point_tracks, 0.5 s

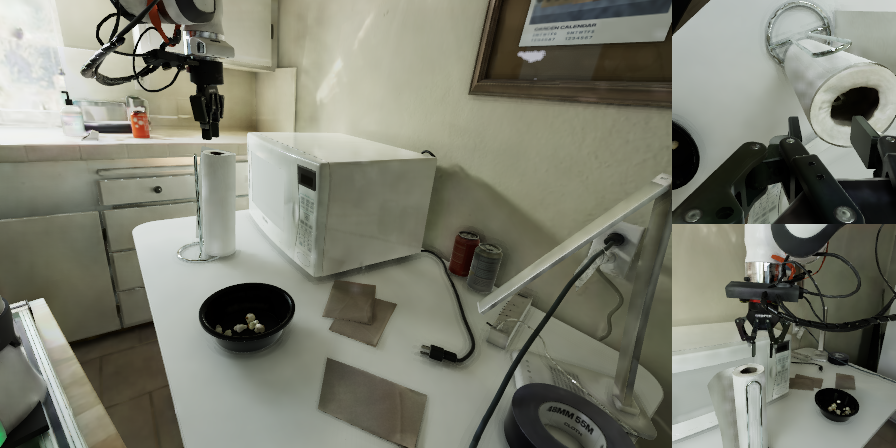R -311 -224 816, -8 92 38, 7 -38 92, 42. Camera 453, 8 -93 -36
0: (207.2, 81.5, 0.770)
1: (205.2, 135.6, 0.788)
2: (215.8, 132.5, 0.845)

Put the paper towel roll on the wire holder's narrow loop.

0: (208.2, 80.6, 0.770)
1: (204.8, 134.5, 0.784)
2: (215.4, 132.0, 0.842)
